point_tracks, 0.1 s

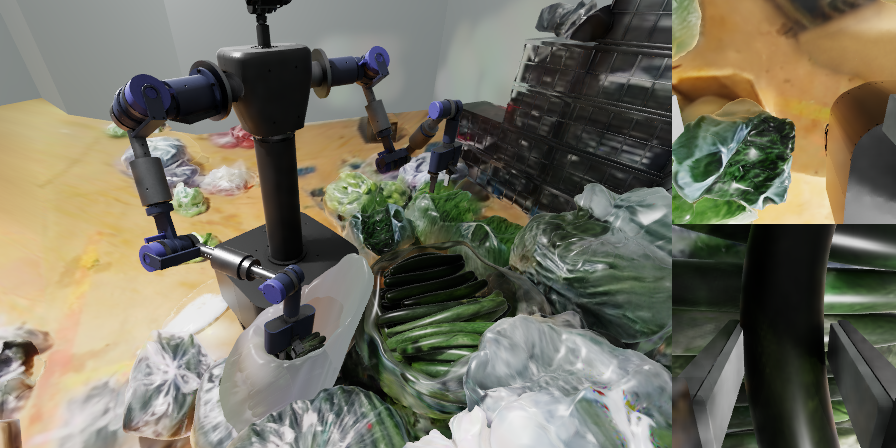R -145 412 988, -11 90 43, -73 22 -65, 35. L 421 -154 1329, -1 83 56, -77 35 -54, 90. Camera 1411, 0 -83 -56
0: (290.1, 330.2, 0.937)
1: (295.4, 355.8, 1.006)
2: (280.4, 364.7, 0.970)
10: (445.1, 158.3, 1.262)
11: (431.1, 190.1, 1.299)
12: (447.2, 182.3, 1.359)

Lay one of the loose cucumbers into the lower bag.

0: (290.2, 330.1, 0.937)
1: (290.8, 358.4, 0.995)
2: (285.4, 361.7, 0.982)
10: (445.1, 158.3, 1.262)
11: (431.1, 190.0, 1.300)
12: (447.2, 182.3, 1.359)
